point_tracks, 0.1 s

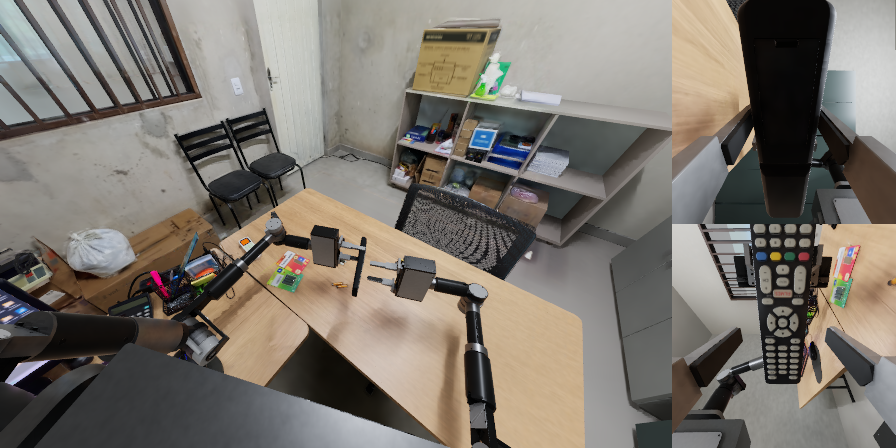R 113 145 668, -97 -16 19, 1 74 68, 69. L 81 99 719, 97 16 -18, 0 -74 -67, 48. Base. Head 14 43. Camera 767, 0 -73 -68
0: (413.5, 279.6, 0.645)
1: (374.5, 262.6, 0.638)
2: (371.5, 279.7, 0.698)
10: (325.5, 247.4, 0.740)
11: (361.3, 247.3, 0.696)
12: (359.7, 260.6, 0.742)
base: (0.000, 0.000, 0.000)
head: (0.251, 0.749)

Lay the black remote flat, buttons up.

0: (404.9, 278.3, 0.649)
1: (366.1, 261.3, 0.641)
2: (363.6, 278.4, 0.700)
10: (325.4, 247.5, 0.740)
11: (361.2, 248.0, 0.698)
12: (359.7, 260.0, 0.739)
base: (0.000, 0.000, 0.001)
